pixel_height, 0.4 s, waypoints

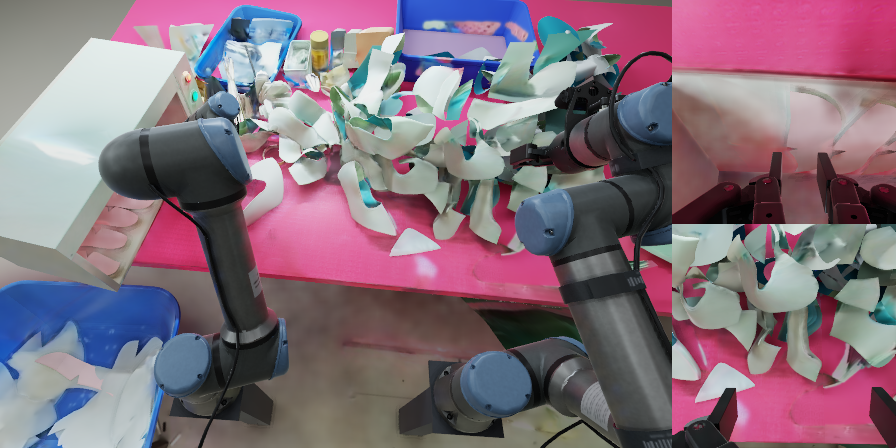R 405 597 494, 4 88 47, 100 0 -8, 88. L -499 922 819, -71 70 12, -16 0 -99, 26. Camera 1012, 1 86 51, 100 -1 0

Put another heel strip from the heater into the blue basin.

L166160032500500500499
